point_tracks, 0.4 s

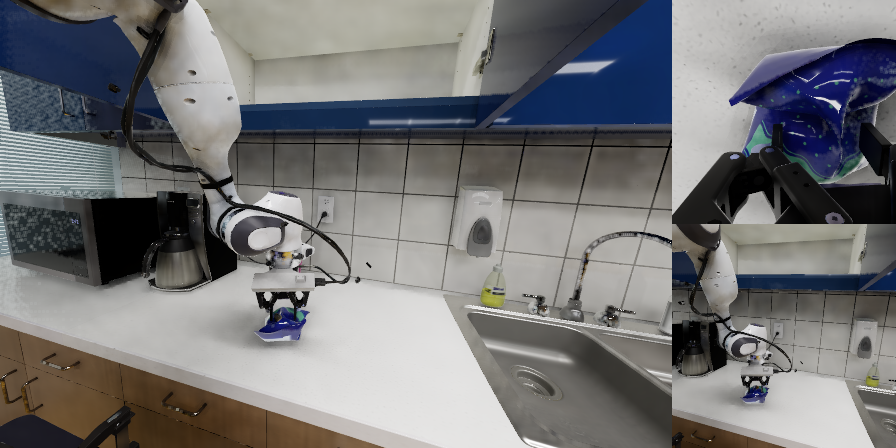R -147 257 595, -8 95 30, -98 -2 -18, 59. Camera 409, 6 -99 -16
0: (283.8, 278.3, 0.559)
1: (298.0, 315.0, 0.602)
2: (268.8, 316.5, 0.588)

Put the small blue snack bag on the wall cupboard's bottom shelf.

0: (283.4, 277.5, 0.558)
1: (297.6, 314.3, 0.601)
2: (268.4, 315.7, 0.587)
